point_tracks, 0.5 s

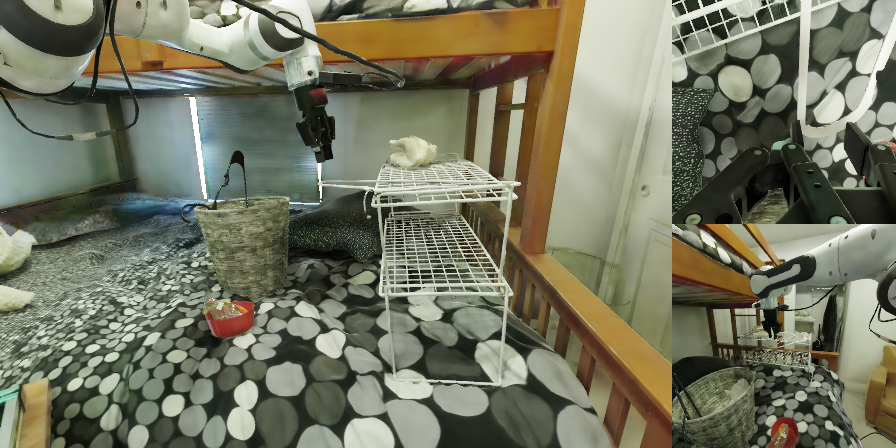R -28 -164 843, 22 94 25, -48 33 -82, 37. Camera 499, -2 -96 -30
0: (312.7, 105.5, 0.813)
1: (330.2, 154.4, 0.866)
2: (318.5, 158.4, 0.820)

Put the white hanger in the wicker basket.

0: (314.4, 105.8, 0.819)
1: (334.0, 153.6, 0.871)
2: (322.4, 157.9, 0.824)
